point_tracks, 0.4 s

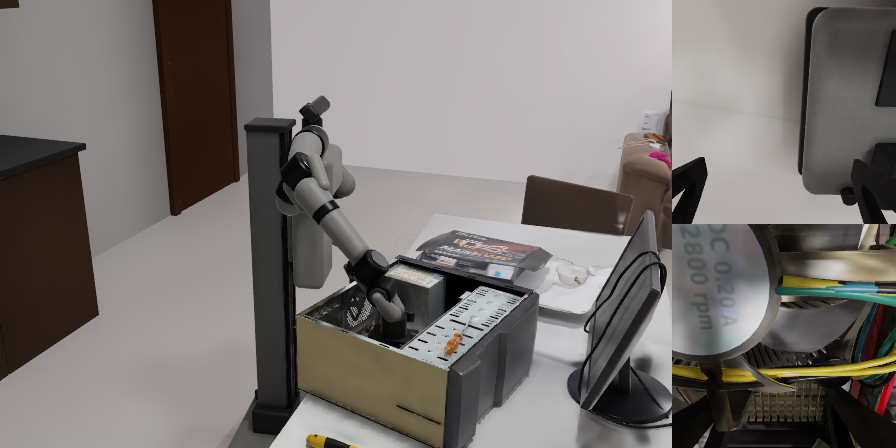R 130 329 1589, 1 94 34, 93 11 -34, 53. L 76 317 2510, 1 94 34, -19 34 -92, 89. Base. Camera 879, 0 -94 -34
0: (393.9, 321.3, 1.549)
1: (377.7, 365.5, 1.602)
2: (408.4, 371.3, 1.577)
10: (357.2, 281.6, 2.469)
11: (354.6, 319.0, 2.460)
12: (359.6, 305.3, 2.560)
base: (0.000, 0.000, 0.000)

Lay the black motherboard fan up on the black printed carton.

0: (393.4, 319.5, 1.550)
1: (385.2, 365.1, 1.597)
2: (398.7, 367.7, 1.586)
